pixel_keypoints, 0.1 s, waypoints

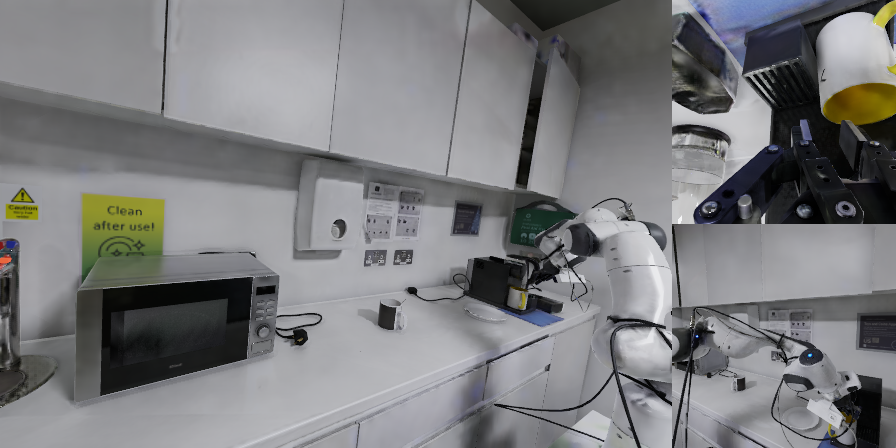R 1012 298 1376, -17 70 69, -98 -7 -18, 29. Camera 489, 10 -99 -9

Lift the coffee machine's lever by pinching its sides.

R724550472704565492694565467
